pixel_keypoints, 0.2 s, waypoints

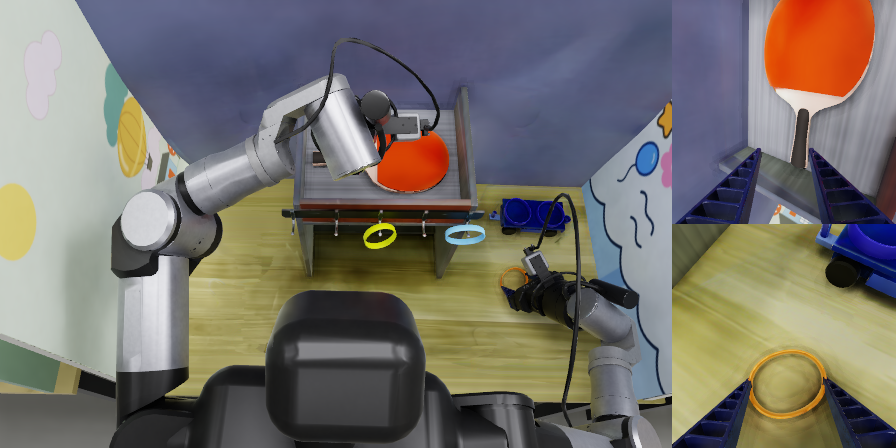R 426 136 1290, -30 -20 93, 88 -44 18, 68. L 34 -148 957, 16 -9 98, 8 99 8, 47. Camera 1255, -2 -41 -91

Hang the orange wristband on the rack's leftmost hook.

R712610500670591503686579497 L509367500520405500518344500
